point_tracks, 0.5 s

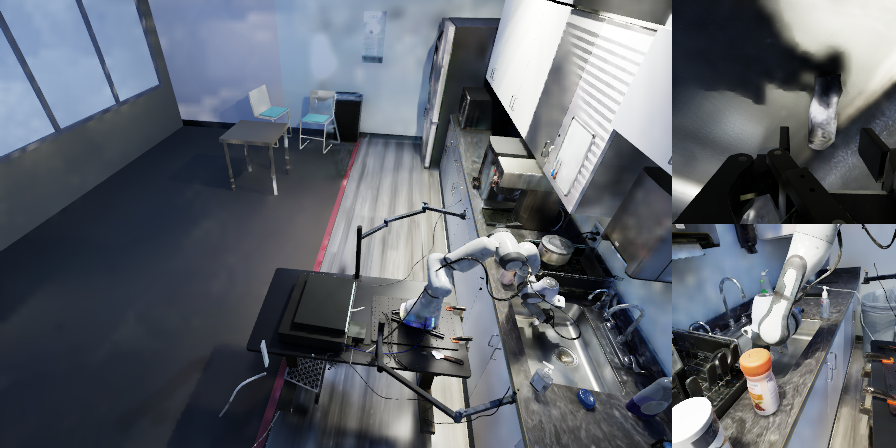R 1153 532 1907, 25 70 67, -39 -56 73, 55. Camera 1500, 0 -79 -61
0: (543.3, 306.5, 1.827)
1: (545.4, 323.1, 1.880)
2: (534.4, 312.9, 1.935)

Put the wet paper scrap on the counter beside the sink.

0: (543.8, 306.9, 1.827)
1: (546.0, 323.3, 1.881)
2: (534.9, 313.1, 1.935)
